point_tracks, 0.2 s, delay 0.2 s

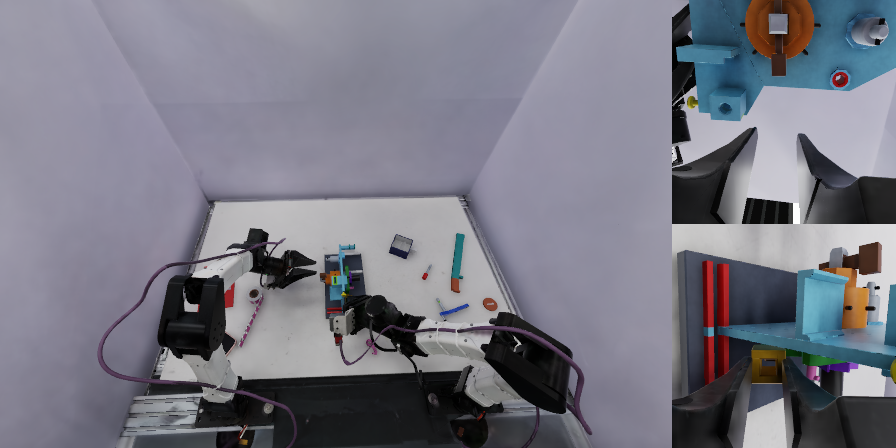R 42 246 828, -69 -6 72, -4 -99 -13, 23. L -77 139 820, 87 27 41, -5 -78 63, 32. Camera 878, 0 -62 -79
0: (380.7, 314.5, 0.741)
1: (349.8, 309.2, 0.830)
2: (349.3, 296.0, 0.825)
10: (273.9, 260.4, 0.771)
11: (311.3, 261.5, 0.836)
12: (311.2, 276.3, 0.804)

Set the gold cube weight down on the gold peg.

0: (380.5, 314.0, 0.744)
1: (349.5, 306.9, 0.832)
2: (349.2, 297.4, 0.828)
10: (273.9, 260.5, 0.770)
11: (311.3, 261.5, 0.836)
12: (311.2, 276.4, 0.804)
